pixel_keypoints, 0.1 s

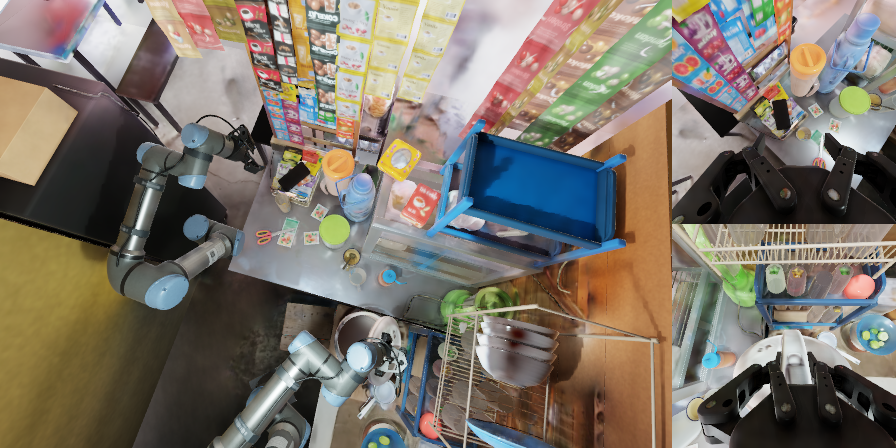R 189 464 1080, 40 34 85, -23 94 -27, 42. L -303 -255 1184, 42 4 91, 44 86 -24, 88. Camera 1496, 0 -28 -96

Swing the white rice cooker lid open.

R560701482565689485564707491
